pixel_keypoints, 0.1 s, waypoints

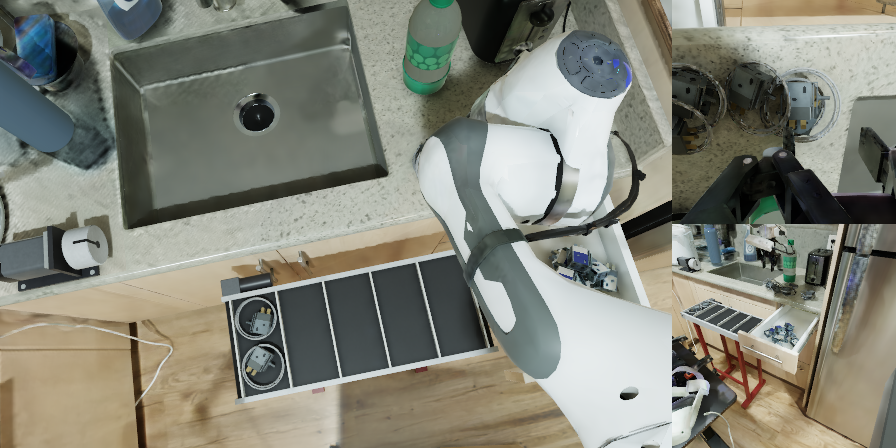R 185 -107 755, -12 10 99, -98 16 -13, 52. Camera 850, -6 -26 -97

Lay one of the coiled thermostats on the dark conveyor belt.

R663356502648386501608394502
